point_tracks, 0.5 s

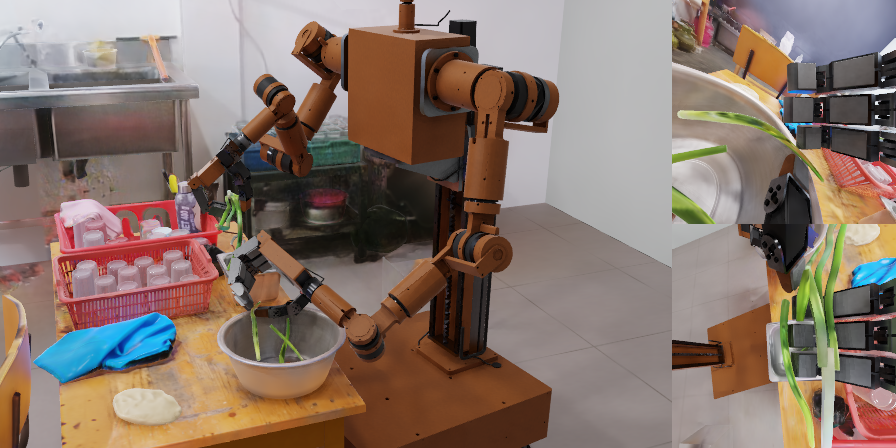R -236 -29 1990, 75 66 6, 46 -46 -76, 12, tips -135 -60 124, -114 -76 115, -88 -100 114, -68 -127 103. L -196 192 1777, -55 83 -8, -80 -55 -24, 4, tips -136 69 119, -117 89 115, -77 96 106, -54 121 96. Base. Camera 913, 0 -94 -34
0: (206.8, 180.7, 1.984)
1: (240.3, 215.3, 2.003)
2: (245.0, 209.4, 1.978)
3: (-0.135, -0.060, 0.124)
4: (-0.114, -0.076, 0.115)
5: (-0.088, -0.100, 0.114)
6: (-0.068, -0.127, 0.103)
10: (278.9, 264.6, 1.786)
11: (244.9, 306.3, 1.774)
12: (253.6, 311.9, 1.780)
13: (-0.136, 0.069, 0.119)
14: (-0.117, 0.089, 0.115)
15: (-0.077, 0.096, 0.106)
16: (-0.054, 0.121, 0.096)
base: (0.000, 0.000, 0.000)

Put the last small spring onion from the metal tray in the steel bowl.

0: (206.7, 180.8, 1.984)
1: (240.4, 215.3, 2.002)
2: (244.9, 209.6, 1.979)
3: (-0.136, -0.059, 0.124)
4: (-0.114, -0.076, 0.116)
5: (-0.089, -0.101, 0.115)
6: (-0.069, -0.127, 0.103)
10: (279.3, 264.6, 1.787)
11: (242.1, 304.2, 1.773)
12: (257.0, 313.7, 1.783)
13: (-0.135, 0.067, 0.122)
14: (-0.122, 0.095, 0.122)
15: (-0.092, 0.114, 0.119)
16: (-0.069, 0.139, 0.108)
